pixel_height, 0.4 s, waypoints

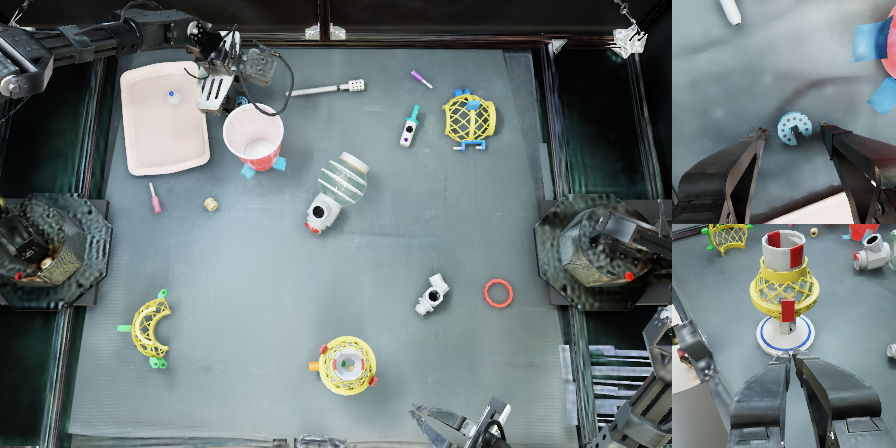R 124 825 -51, -78 34 52, 56 0 83, 0. L -178 920 501, 25 97 -5, -20 0 -98, 38. Camera 934, 1 96 27, 100 -1 0

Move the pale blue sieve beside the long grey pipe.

R417412109 L238103012499500501486
